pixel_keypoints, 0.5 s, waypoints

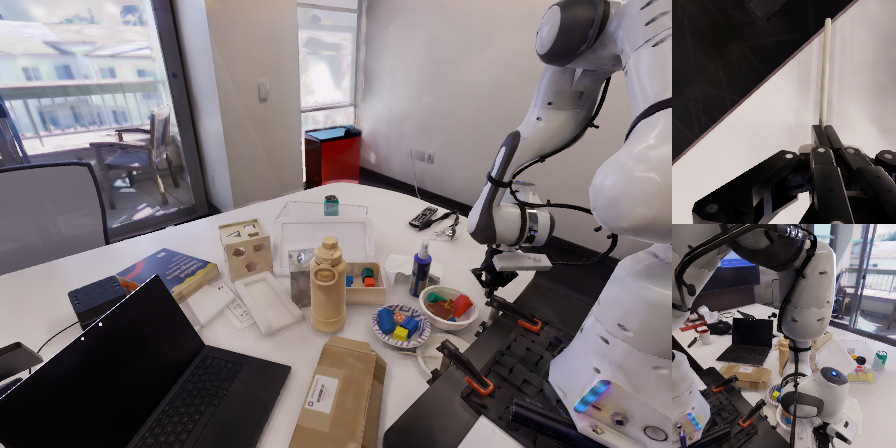R 448 205 959, -1 90 44, -100 1 -5, 4. Camera 667, 1 -88 -48

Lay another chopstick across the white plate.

R663546487655600485651600485
